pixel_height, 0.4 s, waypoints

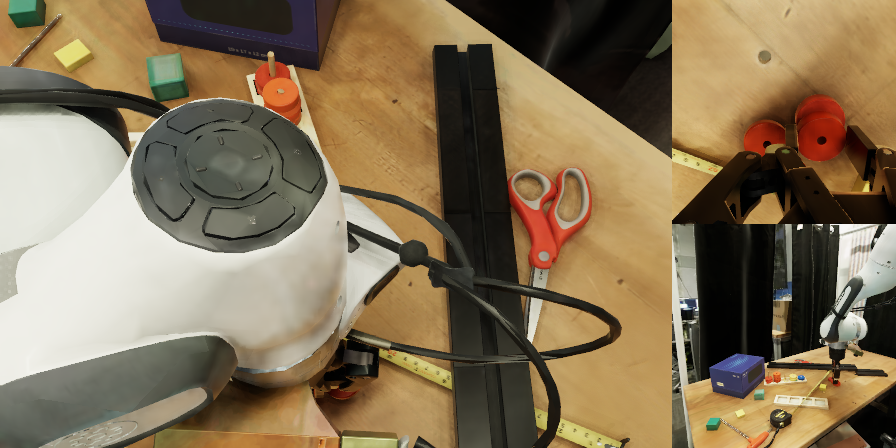R -45 543 132, 0 100 0, -100 0 6, 36. Camera 568, -2 89 46, 100 2 0

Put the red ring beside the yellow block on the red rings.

R287333066500500500464
